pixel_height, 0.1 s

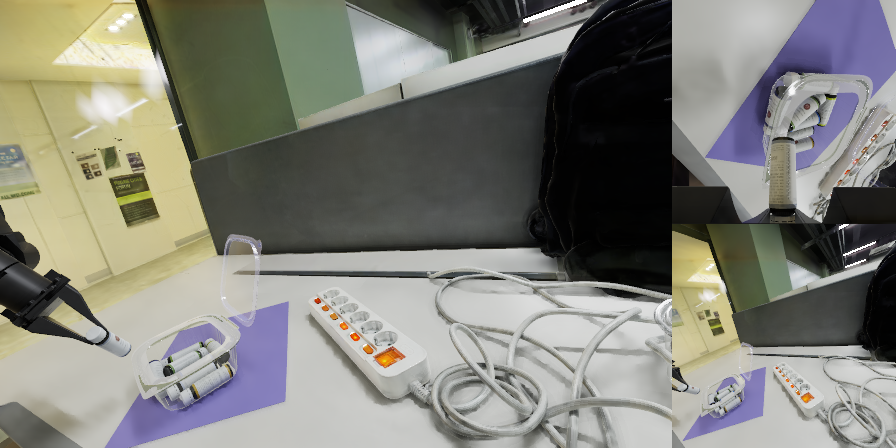R -412 182 432, 52 84 14, 57 -46 68, 18. Camera 329, -5 23 97, 97 22 0

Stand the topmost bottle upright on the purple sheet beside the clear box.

R086327156490480494482
